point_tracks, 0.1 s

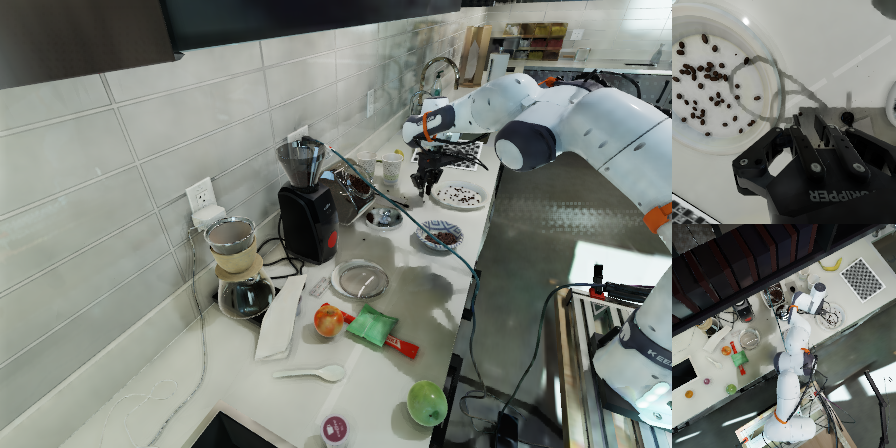R 337 -118 1230, 5 83 55, -89 29 -36, 28. Camera 640, -3 -83 -55
0: (428.2, 163.2, 1.164)
1: (429.8, 191.3, 1.239)
2: (419.7, 194.5, 1.222)

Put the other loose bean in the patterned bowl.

0: (428.7, 163.0, 1.175)
1: (429.9, 191.0, 1.249)
2: (419.7, 193.9, 1.233)
